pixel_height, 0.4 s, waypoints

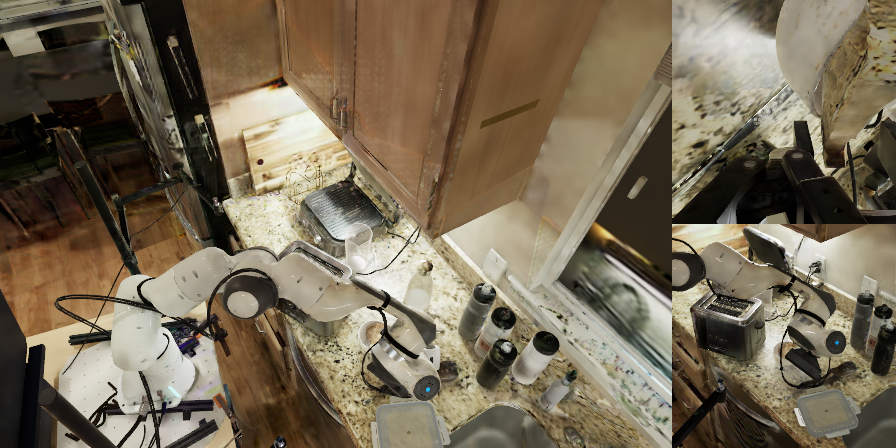R 175 1254 676, -13 64 75, -71 -59 38, 42. Camera 1340, 0 74 67, 100 0 0

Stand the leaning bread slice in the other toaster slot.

R392334085500500501470
